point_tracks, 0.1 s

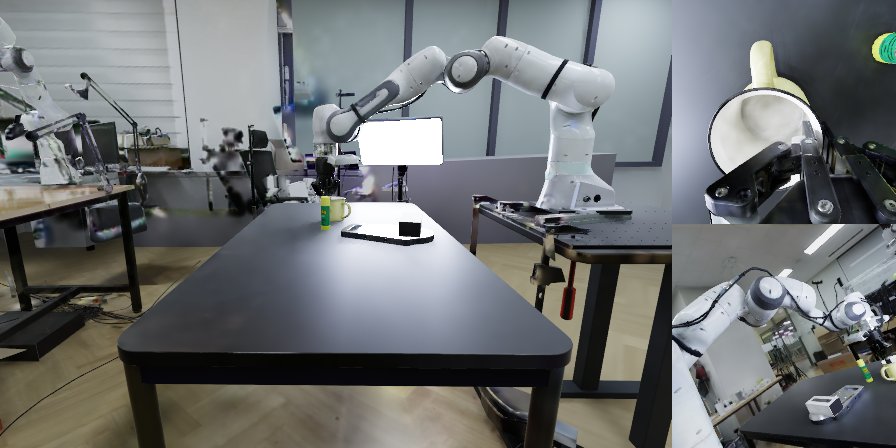R -37 -77 1321, 1 97 23, -65 18 -74, 7. Camera 289, -1 -98 -22
0: (325.6, 170.7, 1.294)
1: (328.4, 202.8, 1.331)
2: (323.6, 203.8, 1.311)

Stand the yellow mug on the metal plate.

0: (325.4, 163.0, 1.287)
1: (327.6, 195.7, 1.321)
2: (324.0, 196.3, 1.306)
